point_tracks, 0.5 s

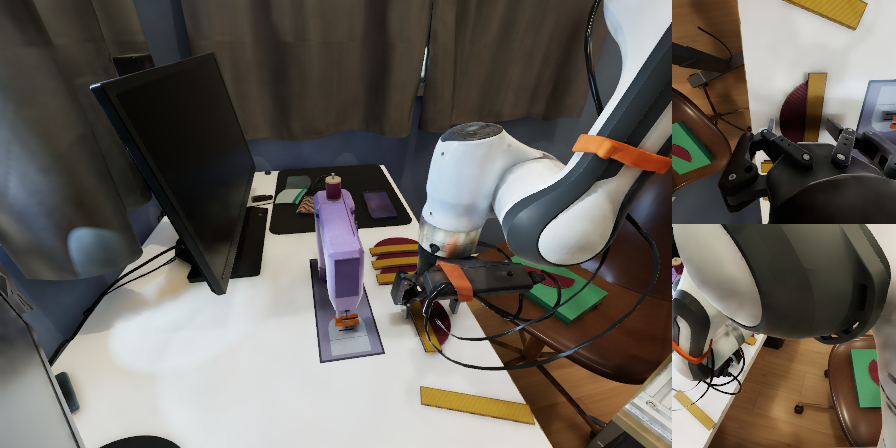R 177 170 559, 2 83 55, -99 8 -9, 89. Camera 460, -2 -83 -55
0: (440.2, 265.6, 0.492)
1: (456.1, 310.1, 0.563)
2: (401.2, 316.1, 0.554)

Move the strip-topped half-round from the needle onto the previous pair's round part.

0: (440.1, 265.4, 0.492)
1: (449.0, 310.6, 0.562)
2: (408.3, 315.2, 0.555)
